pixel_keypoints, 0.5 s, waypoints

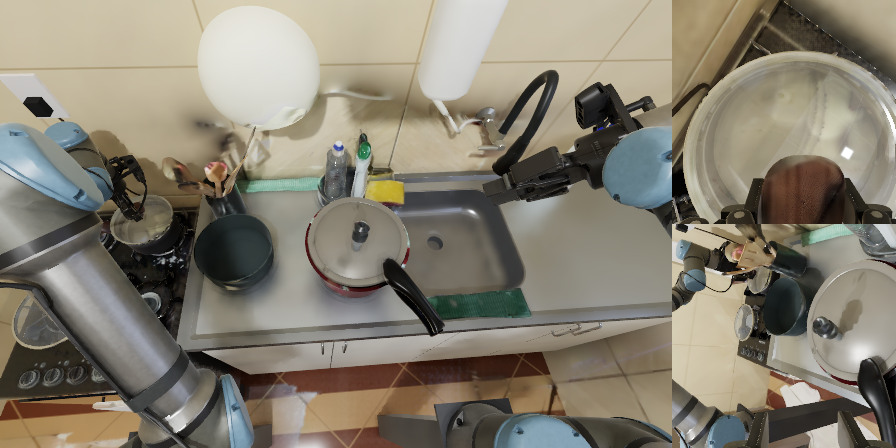R 251 -48 494, -77 29 56, 62 19 76, 47. L -613 -36 949, -3 51 86, 63 67 -38, 51. Camera 862, 3 -51 -86

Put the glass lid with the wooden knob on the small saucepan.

R750410499652445496662463503 L281453518305492524301482508
